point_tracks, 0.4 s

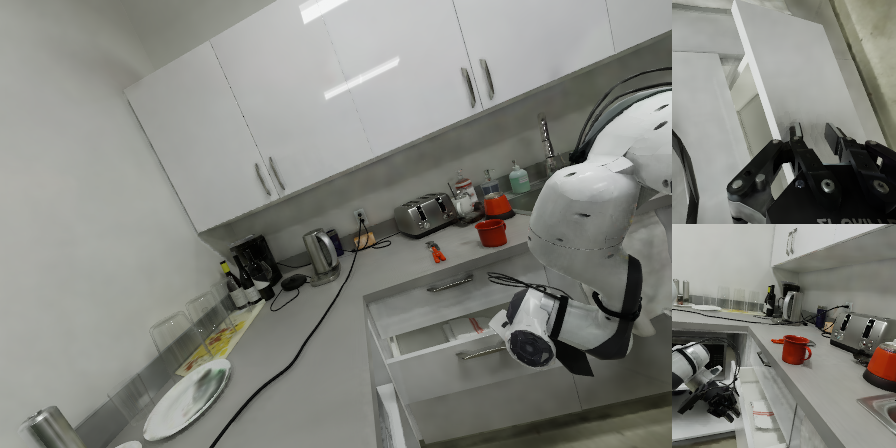R 629 377 675, 65 32 69, -5 92 -38, 31. Camera 413, -38 -91 -14
0: (528.6, 342.0, 0.592)
1: (526.4, 330.6, 0.685)
2: (531.1, 348.4, 0.665)

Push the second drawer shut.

0: (508.7, 326.8, 0.676)
1: (502.6, 314.2, 0.781)
2: (507.9, 329.3, 0.763)
